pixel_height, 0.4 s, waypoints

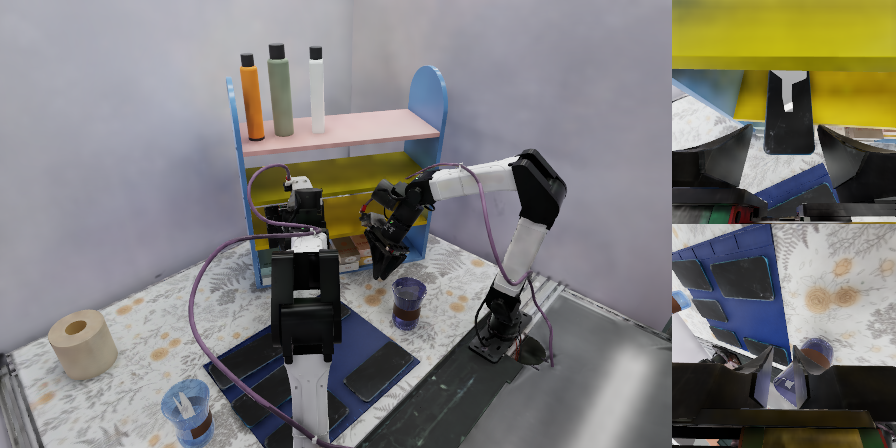R 107 642 773, -49 86 -14, 73 50 47, 24. L -113 562 836, -34 34 88, 94 6 34, 82. Camera 750, 0 54 84, 100 0 0

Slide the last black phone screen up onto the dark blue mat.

R379273107500500500501 L290225194510503497499
